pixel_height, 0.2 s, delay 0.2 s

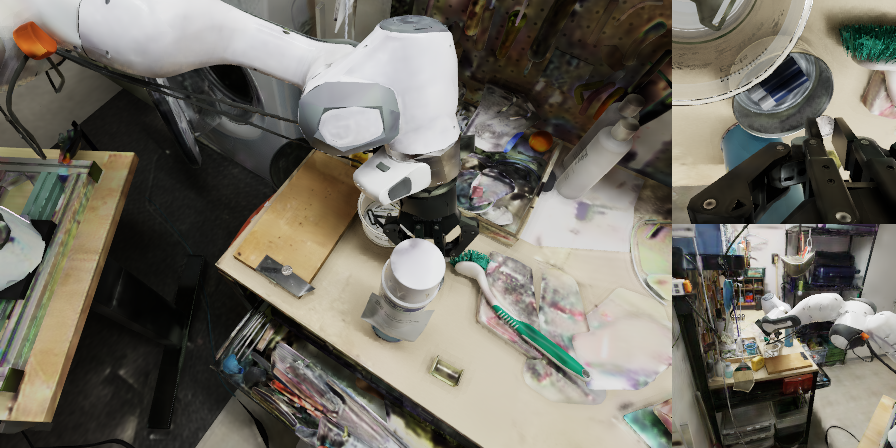R 146 573 223, 20 89 -41, 94 -30 -19, 16. Camera 651, 0 89 45, 100 0 0

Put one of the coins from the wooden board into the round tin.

R430274060500505496484
